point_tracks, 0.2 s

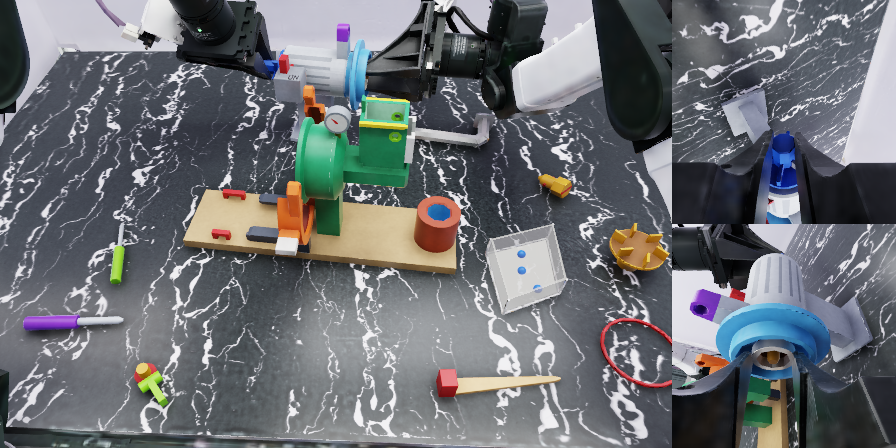R 50 -208 690, -98 -14 15, 12 22 97, 35. L -108 -223 709, 11 21 97, 16 -97 19, 18. Camera 483, -2 -67 -74
0: (462.2, 79.8, 0.672)
1: (371.8, 60.8, 0.663)
2: (373.8, 81.7, 0.716)
10: (232.1, 12.3, 0.592)
11: (261.5, 52.8, 0.712)
12: (256.3, 77.7, 0.705)

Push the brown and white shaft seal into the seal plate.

0: (462.2, 79.6, 0.672)
1: (372.5, 67.8, 0.680)
2: (373.1, 75.4, 0.699)
10: (235.0, 13.0, 0.593)
11: (263.6, 59.5, 0.711)
12: (260.8, 72.4, 0.707)
